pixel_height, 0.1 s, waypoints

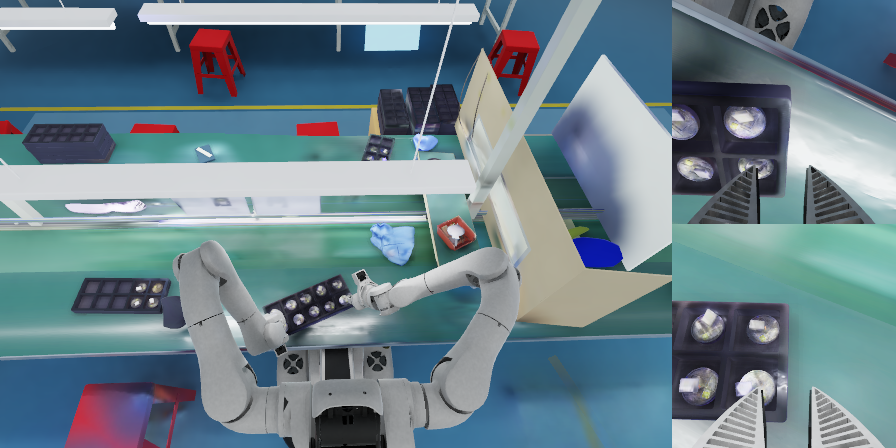R 95 1312 567, -20 89 41, 89 0 45, 39. L -229 1313 460, -20 89 41, -89 1 -46, 40. Camera 1385, 1 82 57, 100 -2 0

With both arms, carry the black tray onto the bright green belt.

R354295070500499501501 L268321069500500500499
